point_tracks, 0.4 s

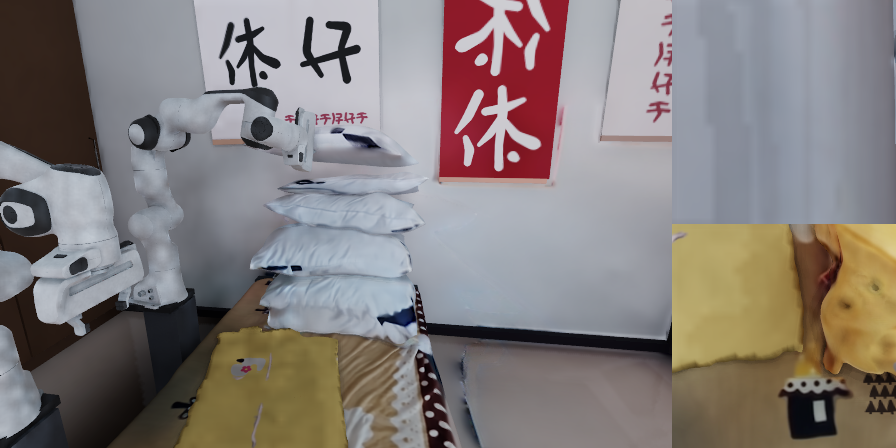R -453 178 638, 0 97 23, -15 23 -96, 78. L -73 -284 1178, 50 -4 86, -9 99 10, 17. Camera 801, 0 -97 -25
0: (92.7, 256.8, 0.610)
1: (123.0, 303.6, 0.685)
2: (80.8, 328.9, 0.591)
10: (295.5, 139.0, 1.074)
11: (315.4, 150.2, 1.180)
12: (316.2, 139.9, 1.176)

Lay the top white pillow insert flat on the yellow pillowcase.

10: (280.7, 140.4, 1.030)
11: (306.8, 149.8, 1.125)
12: (307.4, 143.9, 1.123)
